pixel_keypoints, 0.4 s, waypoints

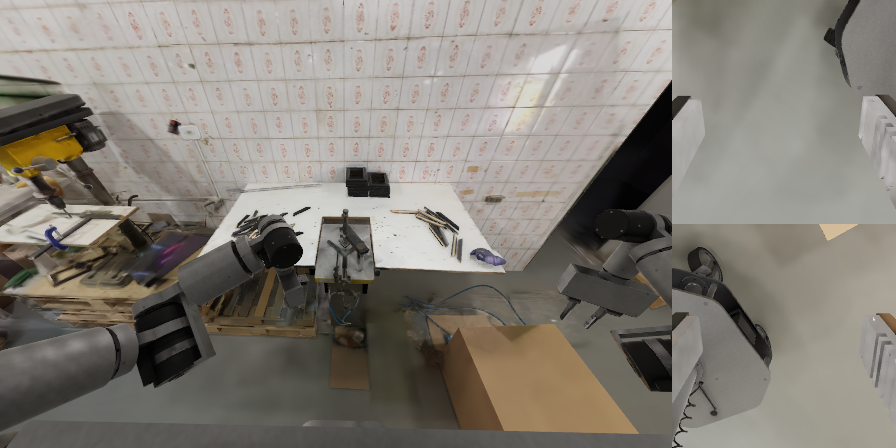R 658 262 626, -7 87 49, 88 29 -38, 45. L -129 230 692, 3 76 65, 44 57 -69, 45. Base. Camera 779, -2 -77 -64

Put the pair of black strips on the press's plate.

R766594500725635498751649503 L451577500461624505455603496 B521500501
